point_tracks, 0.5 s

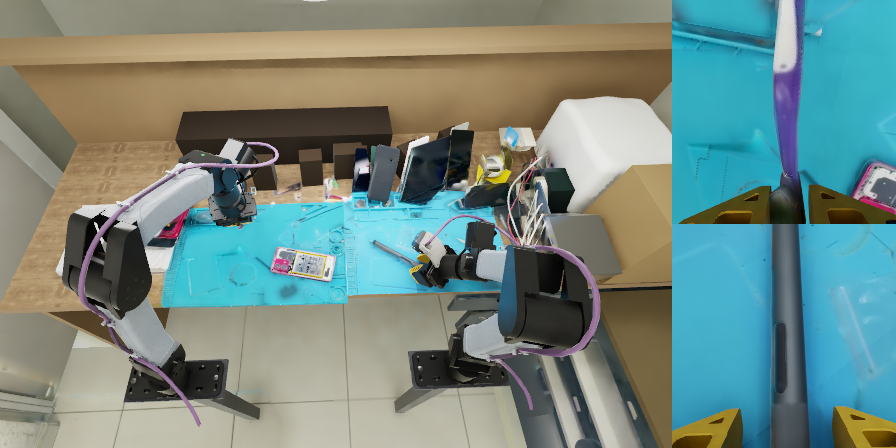R 211 106 918, -59 5 81, 55 -71 44, 35. L -237 -10 879, -4 37 93, 97 -19 12, 11. Camera 850, 0 -54 -84
0: (458.0, 267.3, 0.822)
1: (412.8, 273.1, 0.906)
2: (422.3, 257.0, 0.931)
10: (228.5, 199.1, 0.768)
11: (246.4, 218.9, 0.881)
12: (233.7, 221.3, 0.877)

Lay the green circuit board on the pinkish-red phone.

0: (455.6, 258.1, 0.778)
1: (409.3, 259.2, 0.869)
2: (421.2, 242.1, 0.887)
10: (232.5, 178.7, 0.800)
11: (247.7, 207.5, 0.904)
12: (239.7, 208.9, 0.902)
